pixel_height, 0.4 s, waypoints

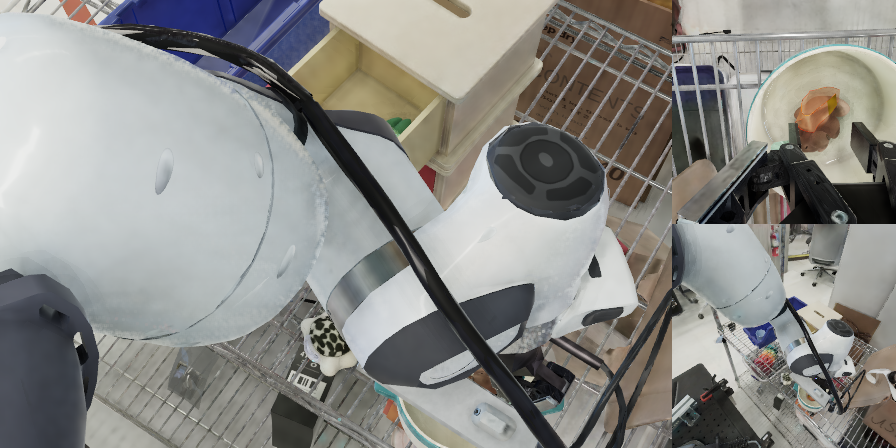R 120 859 318, 0 100 0, -83 0 56, 45. Camera 910, 0 88 48, 100 0 0

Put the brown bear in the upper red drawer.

R479386041500491484499
